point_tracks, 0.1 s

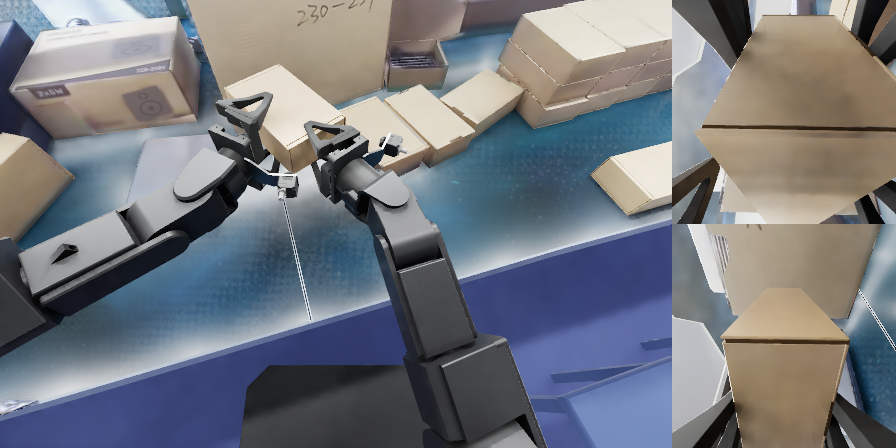R -37 -132 477, -65 -66 38, 0 51 86, 55. L -104 -158 480, 48 -76 44, 0 50 87, 99. Base. Camera 517, 0 -50 -87
0: (364.5, 187.0, 0.431)
1: (311.3, 122.5, 0.444)
2: (314.5, 157.7, 0.509)
10: (223.4, 177.3, 0.427)
11: (277.7, 151.7, 0.531)
12: (263.7, 93.0, 0.428)
base: (0.000, 0.000, 0.000)

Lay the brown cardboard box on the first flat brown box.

0: (364.8, 186.5, 0.429)
1: (312.4, 131.8, 0.460)
2: (313.9, 148.3, 0.490)
10: (221.9, 178.3, 0.425)
11: (276.6, 152.3, 0.529)
12: (261.9, 92.9, 0.425)
